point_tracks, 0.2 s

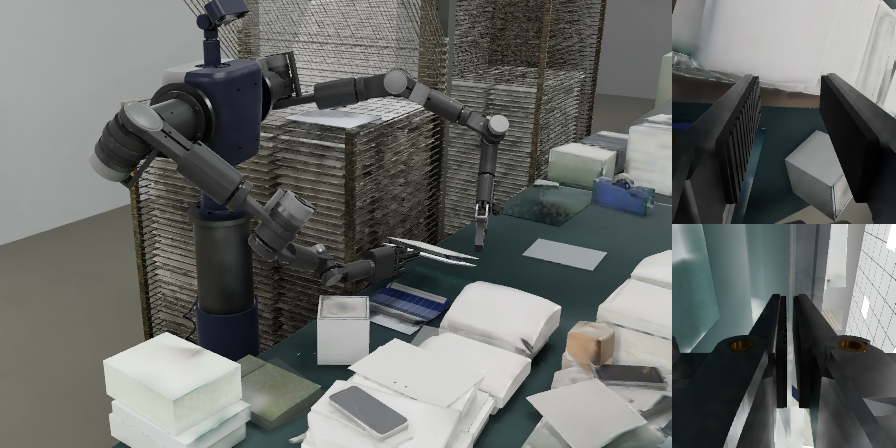R 227 89 2117, 71 -15 69, 6 -96 -27, 4. L 390 55 1991, -18 90 -40, -19 -43 -88, 32. Camera 951, 0 -94 -34
0: (386.9, 262.2, 2.034)
1: (413.9, 258.5, 2.120)
2: (414.6, 250.7, 2.114)
10: (483.4, 204.9, 2.039)
11: (478.9, 240.2, 1.968)
12: (479.3, 247.8, 2.014)

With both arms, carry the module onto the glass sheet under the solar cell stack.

0: (388.3, 262.4, 2.046)
1: (414.9, 258.9, 2.132)
2: (415.6, 252.3, 2.127)
10: (483.5, 204.9, 2.039)
11: (478.9, 240.0, 1.967)
12: (479.3, 248.0, 2.014)
